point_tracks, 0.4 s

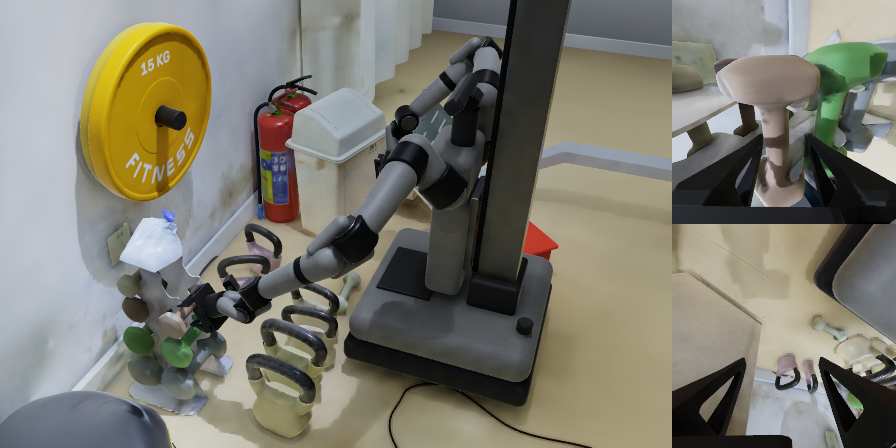R 146 -113 2150, -26 82 51, 14 56 -82, 89. L -364 220 1690, -77 26 58, 49 82 29, 55. Camera 1393, 0 -83 -56
0: (394.4, 154.6, 2.088)
1: (379.3, 179.2, 2.194)
2: (386.0, 197.1, 2.105)
10: (221.0, 303.9, 1.621)
11: (196.5, 325.2, 1.701)
12: (179.6, 301.3, 1.679)

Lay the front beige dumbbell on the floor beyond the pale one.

0: (394.3, 154.6, 2.088)
1: (379.3, 179.1, 2.195)
2: (386.0, 197.2, 2.105)
10: (220.6, 302.0, 1.626)
11: (194.9, 321.2, 1.705)
12: (180.5, 300.9, 1.686)
